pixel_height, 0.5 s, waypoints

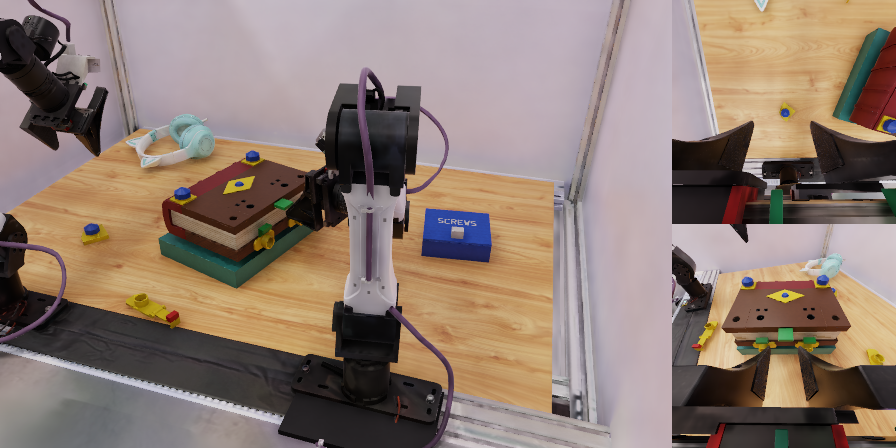R -63 496 884, -83 10 55, 56 1 83, 43. L -483 437 1008, 18 82 55, 95 0 -31, 89. Camera 623, 0 52 86, 100 0 0

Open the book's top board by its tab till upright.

R289205118503502499501 L076144186500500500501
